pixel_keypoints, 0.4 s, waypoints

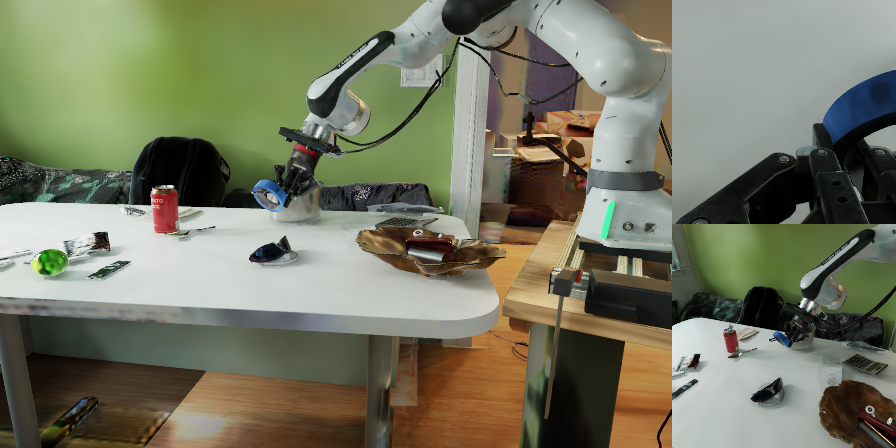R -138 -59 1308, -42 90 -7, -88 -39 28, 14. Camera 352, 0 -97 -25

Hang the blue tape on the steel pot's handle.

R468406499452469500445464497
